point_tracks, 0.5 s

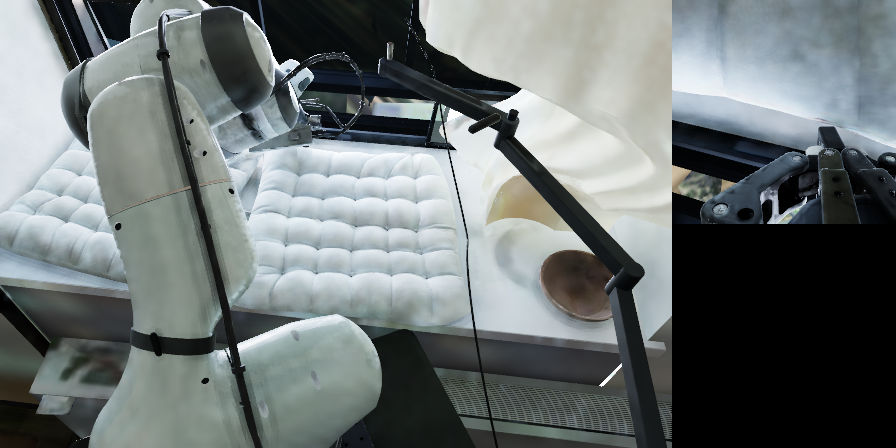R -72 -190 1195, 29 33 90, -96 10 27, 0. Camera 849, 0 -64 -77
0: (285.6, 114.8, 1.087)
1: (309.1, 141.2, 1.192)
2: (300.8, 142.4, 1.198)

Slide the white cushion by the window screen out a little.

0: (282.8, 122.7, 1.075)
1: (307.3, 149.8, 1.179)
2: (299.1, 150.9, 1.185)
